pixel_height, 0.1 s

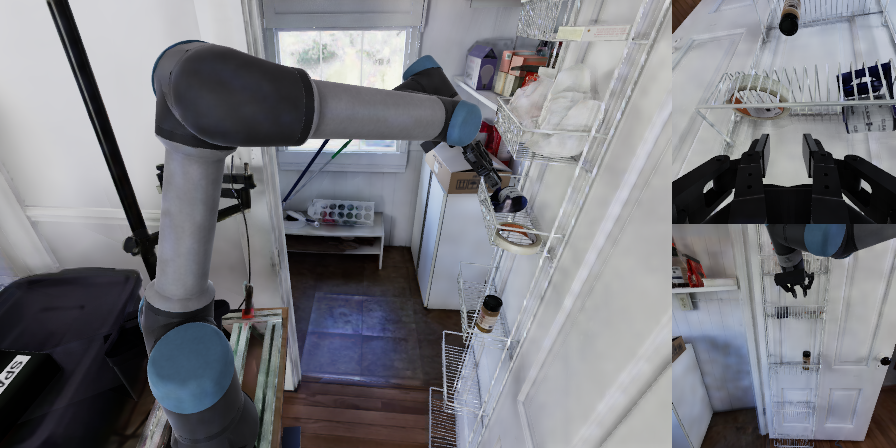R 350 300 674, 58 71 -39, 45 13 89, 30. Camera 650, 0 53 85, 100 0 0

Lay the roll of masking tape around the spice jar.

R507196316495499493500
